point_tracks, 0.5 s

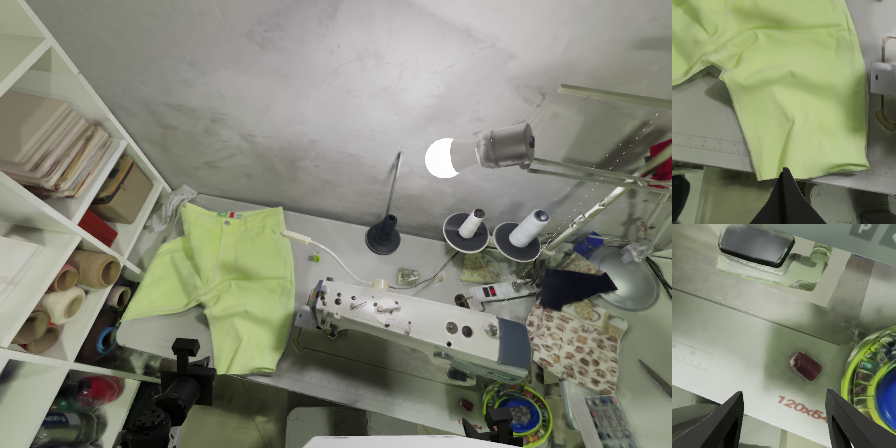R 322 455 761, -10 -17 98, 99 -8 8, 50. L -288 308 739, 6 -18 98, 100 6 -5, 0. Base. Head 0 60. Camera 990, 0 -50 -87
0: (508.2, 469.5, 0.643)
1: (461.9, 424.5, 0.758)
2: (491.1, 420.5, 0.764)
10: (178.3, 400.2, 0.622)
11: (210.9, 362.7, 0.739)
12: (202.1, 361.9, 0.740)
base: (0.000, 0.000, 0.000)
head: (0.000, 1.048)

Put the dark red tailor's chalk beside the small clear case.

0: (480.9, 462.5, 0.699)
1: (457.2, 412.6, 0.818)
2: (486.1, 423.0, 0.807)
10: (178.3, 400.1, 0.622)
11: (210.9, 362.6, 0.739)
12: (202.1, 361.9, 0.740)
